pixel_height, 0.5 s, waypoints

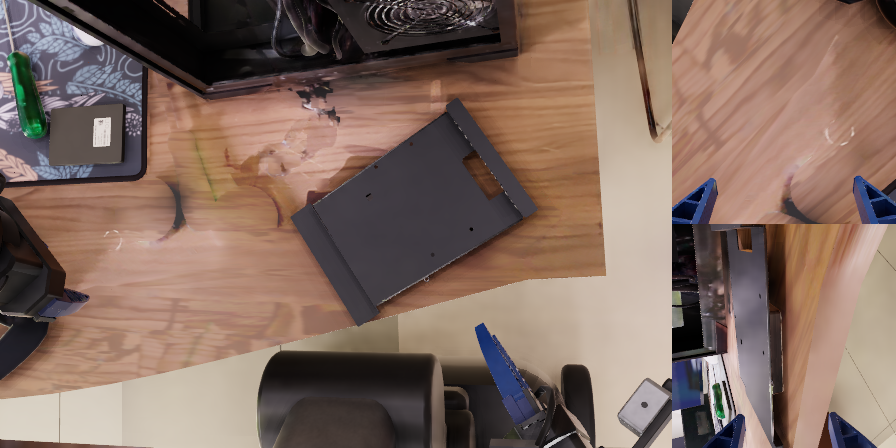R -34 664 -58, -49 35 80, 18 94 -30, 41. L -437 569 14, -12 98 -12, -71 0 71, 67. Camera 697, -27 96 9, 96 27 0

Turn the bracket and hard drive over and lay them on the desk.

R490346031500500500501 L061269128500500500501
